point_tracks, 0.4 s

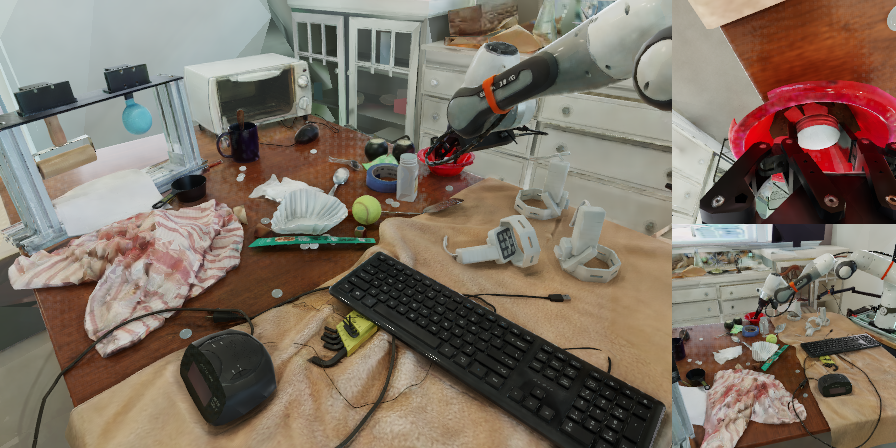R 292 -167 1174, -12 55 83, -94 21 -27, 43. Camera 509, -3 -85 -52
0: (462.0, 128.2, 1.075)
1: (456.1, 159.1, 1.183)
2: (435.6, 163.1, 1.166)

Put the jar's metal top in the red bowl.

0: (461.1, 131.0, 1.087)
1: (447.8, 161.5, 1.191)
2: (440.6, 162.8, 1.184)
